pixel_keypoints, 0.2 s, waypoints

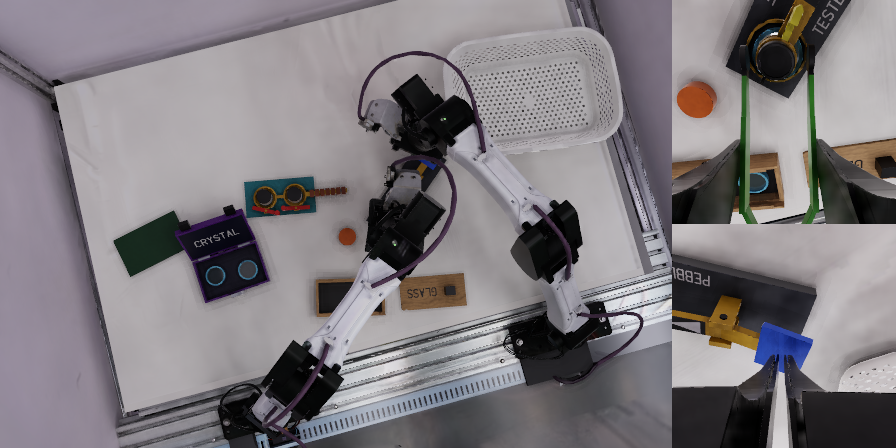R 178 -146 1257, -16 3 99, 35 -93 8, 0. L 109 23 1232, 3 -26 97, 100 7 -1, 52. Camera 1322, 0 -9 -100

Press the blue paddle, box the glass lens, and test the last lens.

R609377508588398508591384508 L559546500571520500540515500
